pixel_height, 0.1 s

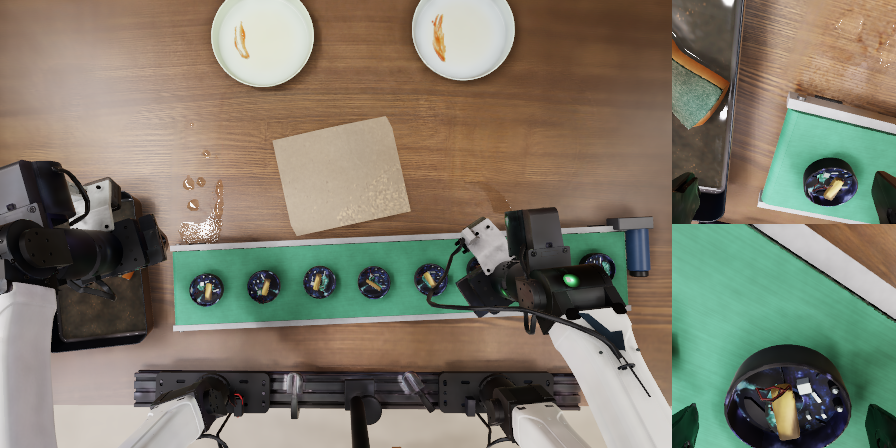R 258 702 -79, 0 100 -3, 83 2 56, 83. L -301 611 -32, 0 100 -1, 95 0 31, 82. Camera 749, 0 100 1, 100 0 0

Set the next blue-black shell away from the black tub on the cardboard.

R505270093507506500501 L136250138500500500501
